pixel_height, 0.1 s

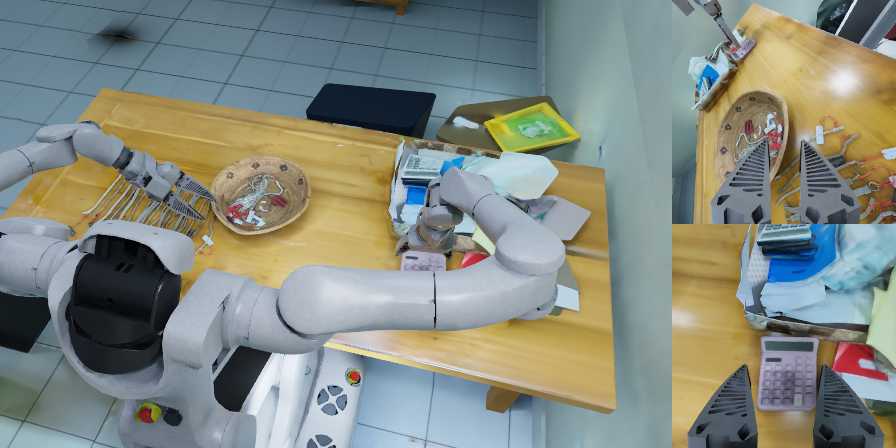R 217 1083 717, 2 96 27, 100 0 -9, 119. L -354 1060 852, 64 77 1, -61 52 -60, 53. Camera 1150, 0 80 60, 100 1 0

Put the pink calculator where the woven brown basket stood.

R425255064498503500501 L205208089502503500501
